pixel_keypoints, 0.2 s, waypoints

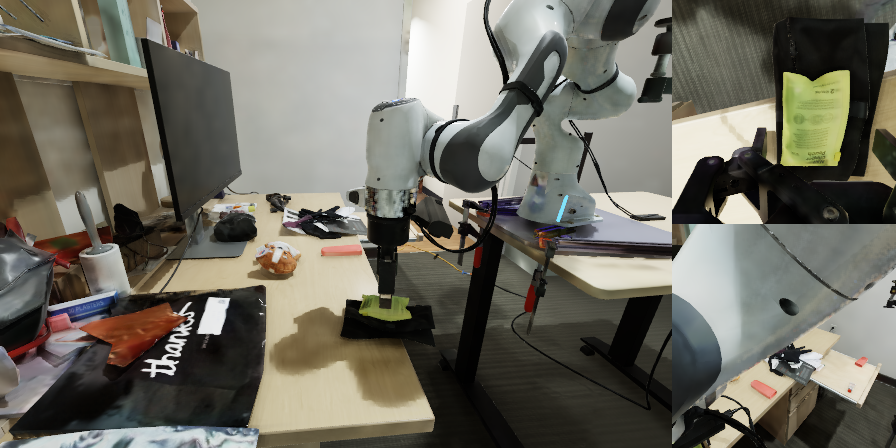R 94 134 605, 2 93 36, -15 35 -92, 87. Camera 397, 0 -94 -35

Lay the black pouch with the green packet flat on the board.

R553517503549583498550626506
